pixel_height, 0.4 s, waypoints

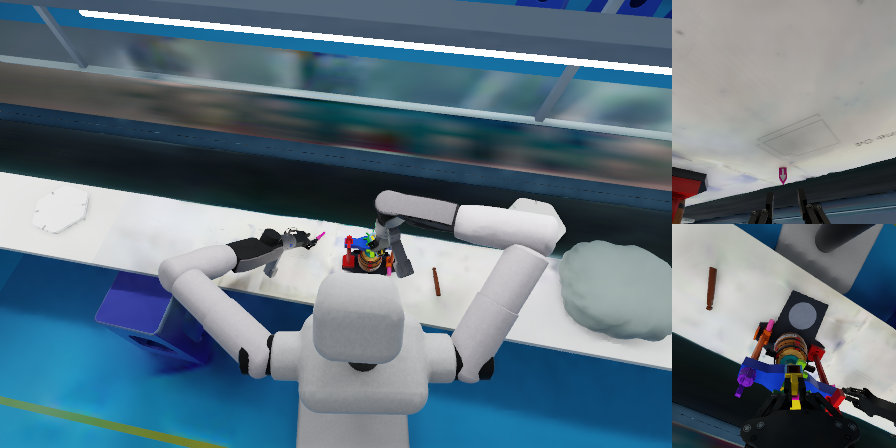R 118 1038 462, 0 100 4, -95 1 -32, 7. L -125 1243 606, 46 75 47, -71 0 70, 31. Camera 1297, -2 88 47, 100 2 0

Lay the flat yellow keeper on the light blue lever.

R380248261499500500493 L311238054500500500499
